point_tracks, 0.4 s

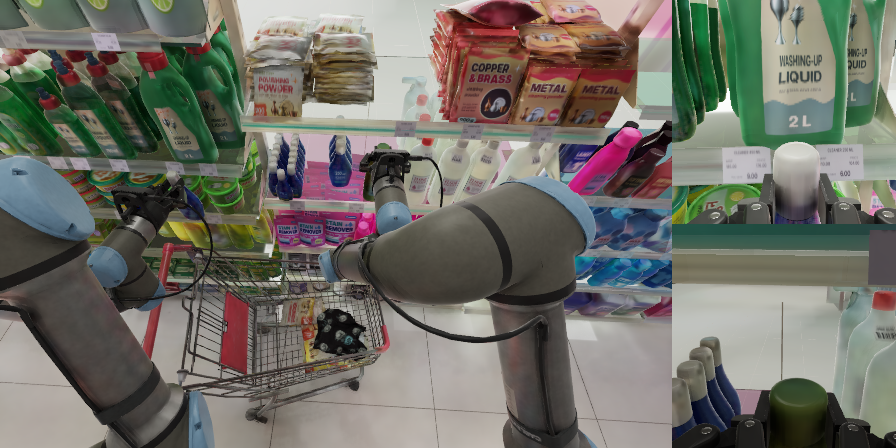R 133 -208 909, 4 -70 72, 100 3 -2, 35. L -439 -111 866, 10 -68 72, 99 8 -6, 30. Camera 511, 0 -59 -81
0: (386.0, 175.8, 0.822)
1: (373.0, 150.8, 0.909)
2: (392.5, 151.4, 0.908)
10: (151.8, 212.0, 0.779)
11: (183.5, 183.7, 0.865)
12: (165.8, 182.3, 0.867)

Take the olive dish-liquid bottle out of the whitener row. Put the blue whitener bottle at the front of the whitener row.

0: (385.9, 176.4, 0.825)
1: (379.1, 151.8, 0.911)
2: (386.1, 151.9, 0.911)
10: (207.8, 214.0, 0.776)
11: (228.7, 185.0, 0.862)
12: (221.5, 184.4, 0.863)
